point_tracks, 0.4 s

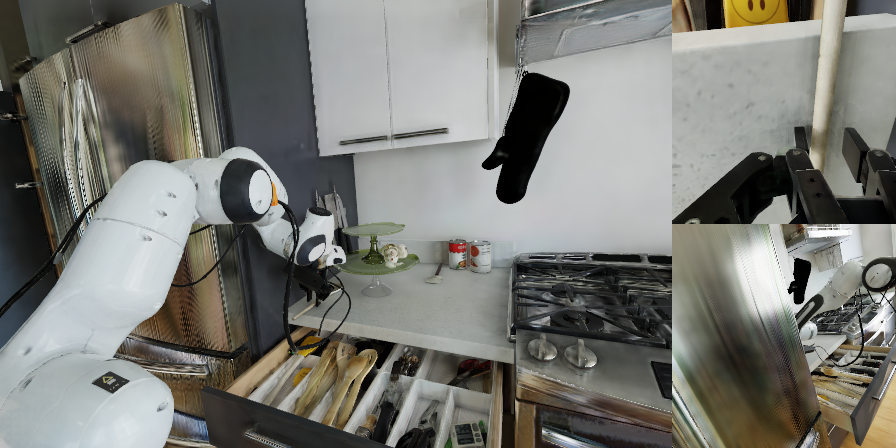R -75 256 1110, -8 86 51, -85 -33 42, 28. Camera 454, -9 -98 -17
0: (315.6, 272.2, 1.049)
1: (319.6, 303.3, 1.099)
2: (307.9, 297.1, 1.120)

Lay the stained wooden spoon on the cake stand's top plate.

0: (311.9, 264.9, 0.988)
1: (317.4, 298.7, 1.037)
2: (303.1, 291.4, 1.061)
